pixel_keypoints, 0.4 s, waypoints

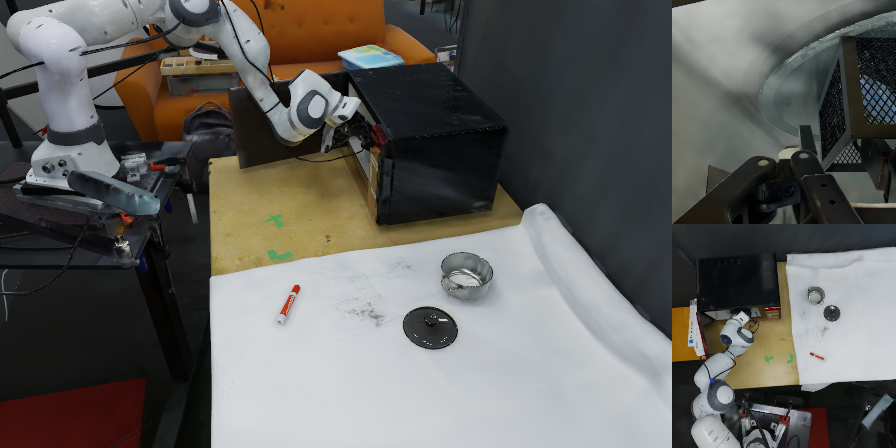R 149 -227 1560, 75 53 39, 3 -62 78, 34. Camera 899, 0 -79 -62

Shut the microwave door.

R506337485535381483535365488
